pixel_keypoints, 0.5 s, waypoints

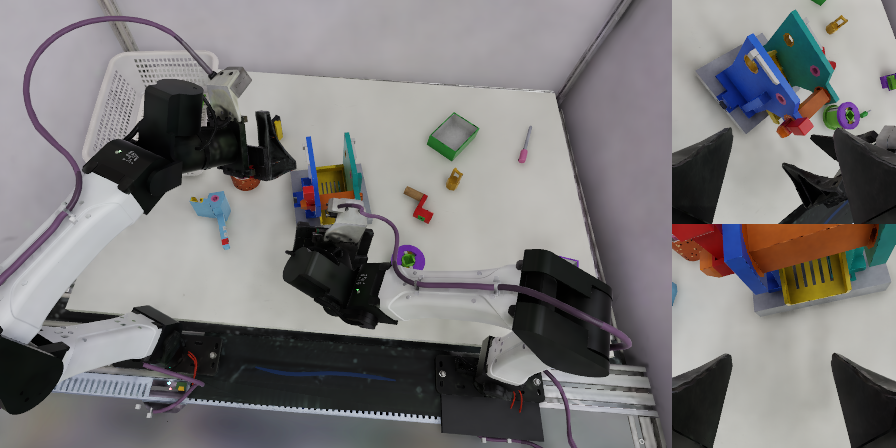R -25 40 800, -13 -57 81, 97 10 23, 84. L -109 -112 698, 64 -28 72, 77 22 -60, 84. Camera 829, 1 -46 -89

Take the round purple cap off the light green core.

R537566387515524451567571409 L377422500459408498416397502
